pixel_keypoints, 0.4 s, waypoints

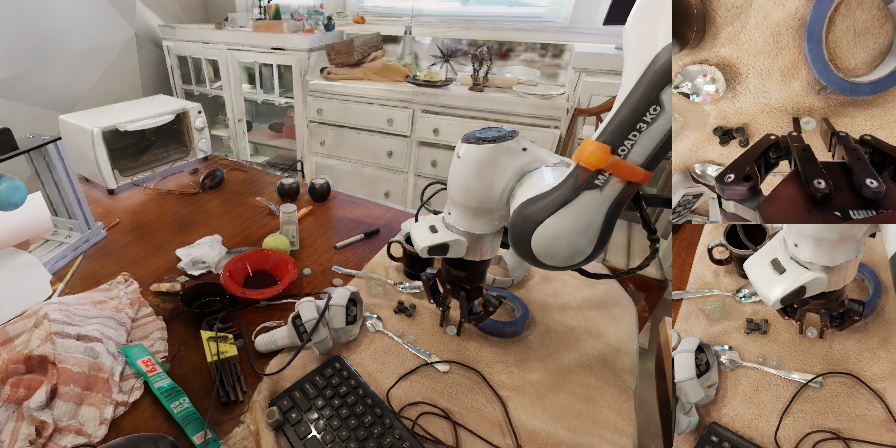R 205 176 691, 1 85 52, 75 34 -57, 29. Camera 538, 0 -85 -52

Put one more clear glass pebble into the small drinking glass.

R624578512600646512627669509
